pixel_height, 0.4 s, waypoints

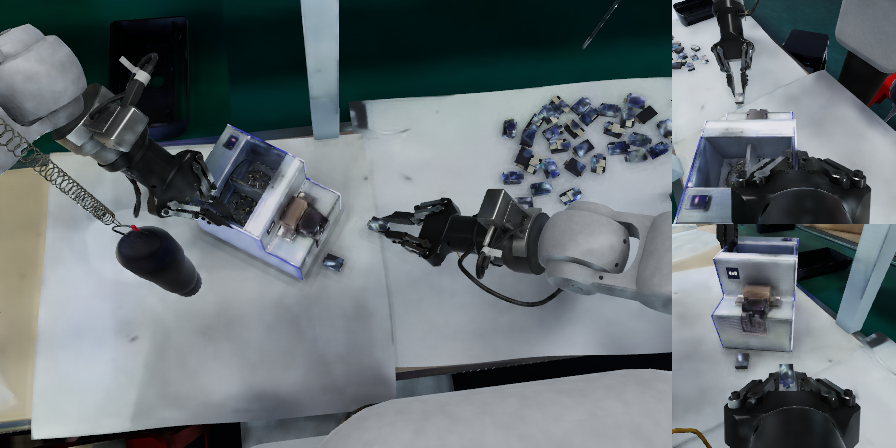R 68 836 247, -72 64 27, 36 1 93, 18. L -135 753 222, 57 77 -29, -46 0 -89, 5. Camera 879, 0 96 29, 100 0 0

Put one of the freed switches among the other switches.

R472171044501469500482 L234226127500500500495
